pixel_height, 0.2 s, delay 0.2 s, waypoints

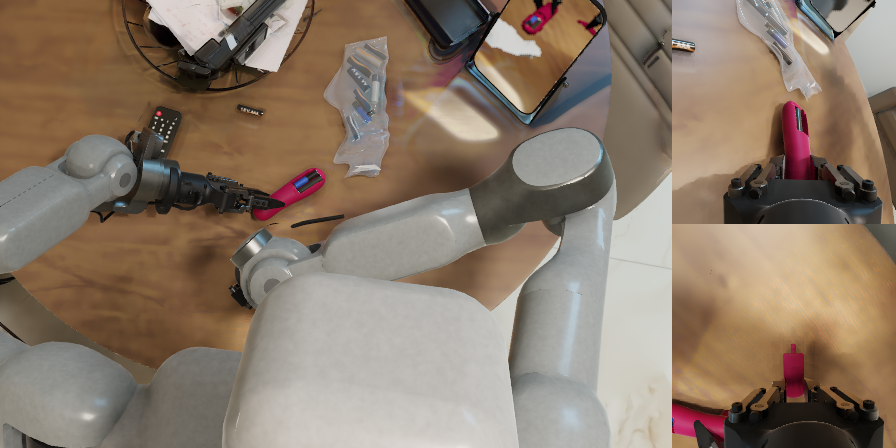R -129 1310 239, -19 97 18, -70 0 -71, 21. L -98 1317 366, 85 53 1, 46 -73 -50, 30. Camera 1345, 0 97 24, 100 0 0

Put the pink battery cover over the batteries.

R285274065496526499488 L275201028500499500471
